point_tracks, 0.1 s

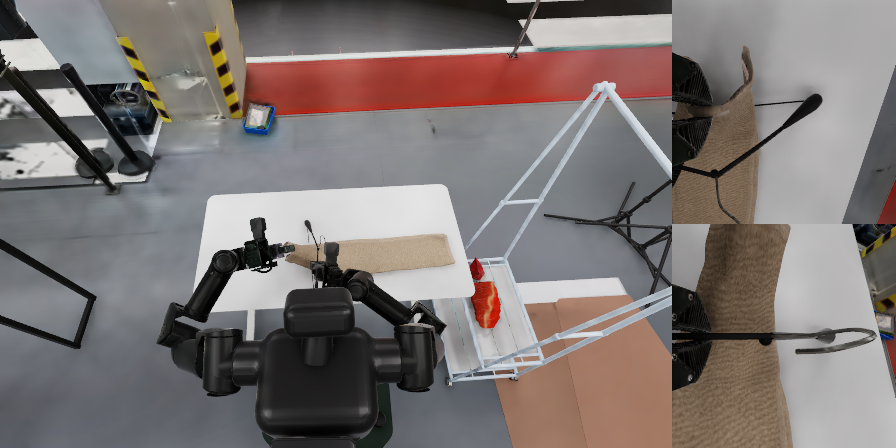R -82 161 1439, -30 -16 94, 95 5 31, 5. L -180 100 1380, 37 -2 93, 90 -23 -36, 9. Camera 1411, 0 -51 -86
0: (323.9, 271.3, 1.326)
1: (313.2, 263.0, 1.435)
2: (319.2, 263.0, 1.443)
10: (274.7, 252.0, 1.268)
11: (293.9, 248.4, 1.375)
12: (287.6, 249.9, 1.385)

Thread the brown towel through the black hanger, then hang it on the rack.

0: (329.3, 270.2, 1.325)
1: (320.8, 261.6, 1.437)
2: (325.6, 261.6, 1.442)
10: (275.1, 251.7, 1.267)
11: (293.4, 248.4, 1.375)
12: (289.0, 249.4, 1.382)
